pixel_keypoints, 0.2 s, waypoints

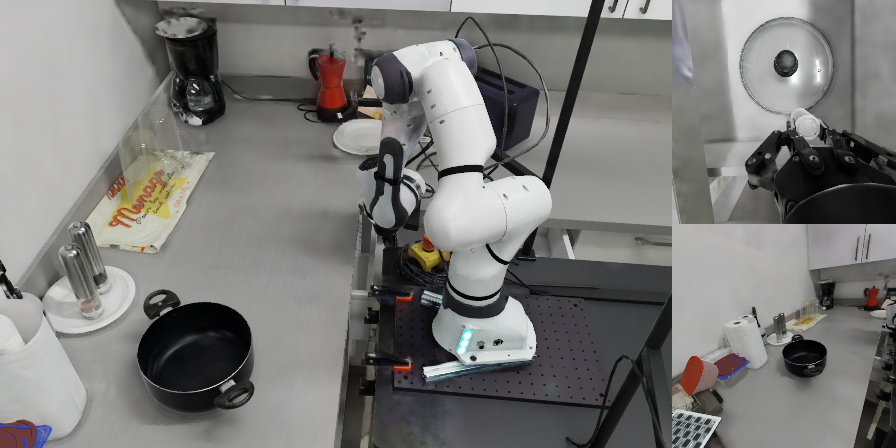R 175 101 1731, 26 76 59, -17 64 -75, 40. Camera 1108, 0 -77 -64

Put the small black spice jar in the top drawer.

R544509512550551505549558522
